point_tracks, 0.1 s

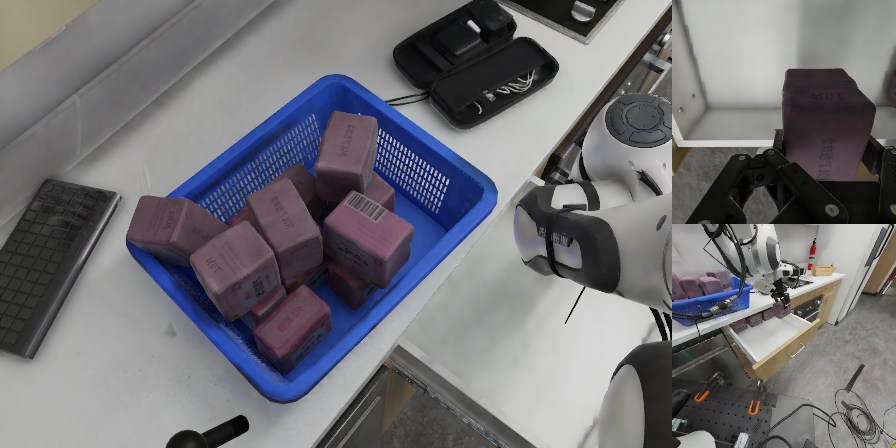R 376 -6 949, 20 29 94, -77 -54 33, 63. Camera 851, -4 -50 -87
0: (598.9, 193.2, 0.837)
1: (608.9, 234.7, 0.935)
2: (559.3, 205.4, 0.963)

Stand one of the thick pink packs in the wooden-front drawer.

0: (598.1, 190.8, 0.842)
1: (596.4, 226.1, 0.946)
2: (571.0, 211.3, 0.961)
